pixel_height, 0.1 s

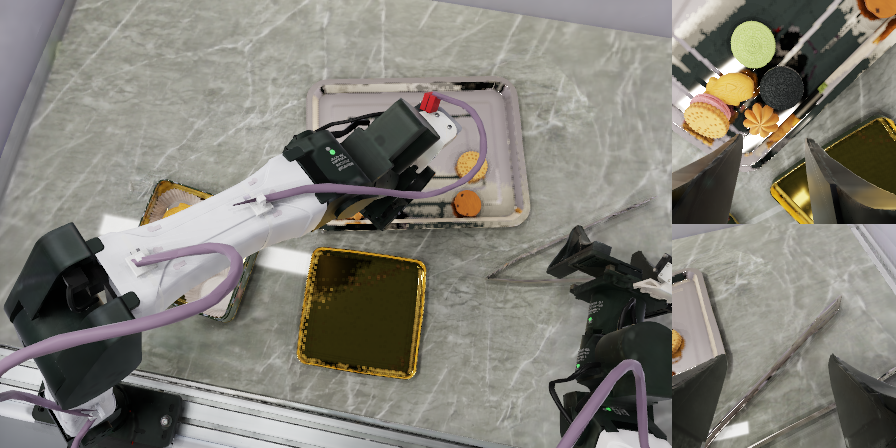R 358 650 126, 37 18 91, 92 9 -39, 83. L 53 676 213, 34 88 33, 68 2 -73, 52. Camera 767, -1 97 24, 100 1 0

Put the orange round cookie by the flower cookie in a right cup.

R611247118 L411169106510495490512
